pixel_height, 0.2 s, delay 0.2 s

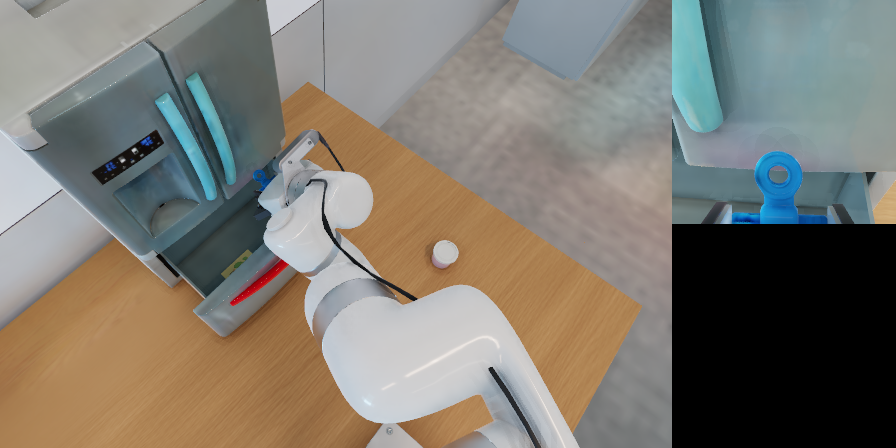R -115 712 427, -49 71 50, 65 -9 76, 49. Camera 952, 1 90 44, 100 -1 0

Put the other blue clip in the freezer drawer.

R272204181480504491456
